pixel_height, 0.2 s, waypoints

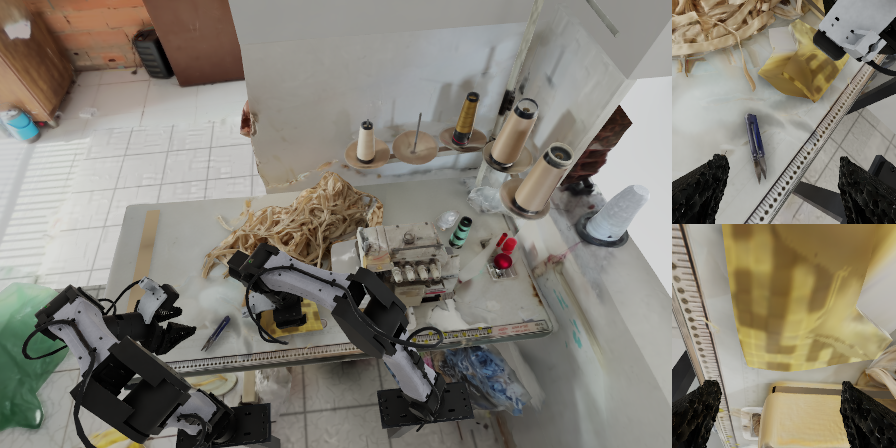R -115 904 335, 21 98 4, -16 -1 99, 74. L -355 818 276, 61 71 34, 68 -25 -69, 70. Camera 990, -2 84 54, 100 2 0

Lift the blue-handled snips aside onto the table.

R303306147495506525501 L183322172500500500501
